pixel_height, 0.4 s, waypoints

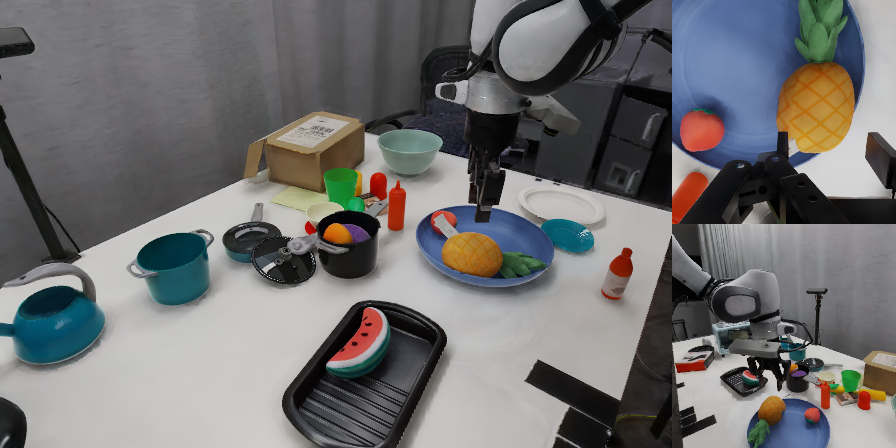R 229 359 622, 2 100 -2, -10 -1 -100, 60. Camera 500, -1 53 85, 100 2 0

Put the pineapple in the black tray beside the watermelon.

R482209142502500503499
